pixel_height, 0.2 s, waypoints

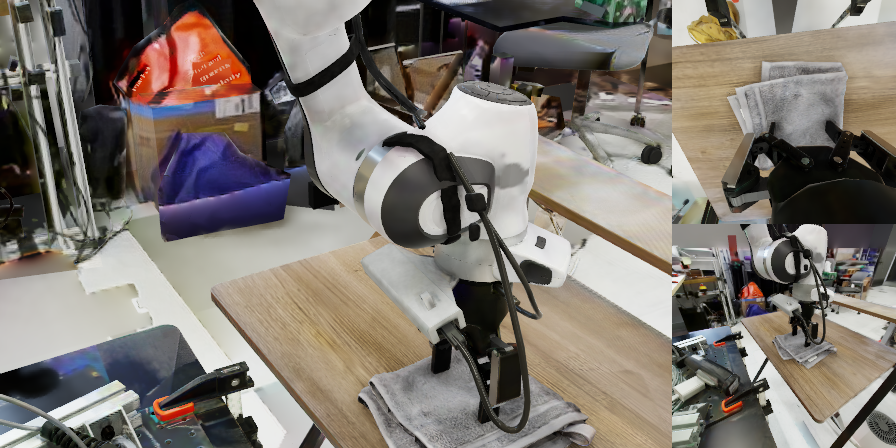R 138 588 712, -1 100 0, -43 0 90, 87. Camera 609, 0 47 88, 100 0 0

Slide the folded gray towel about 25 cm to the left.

R464401012500500499500
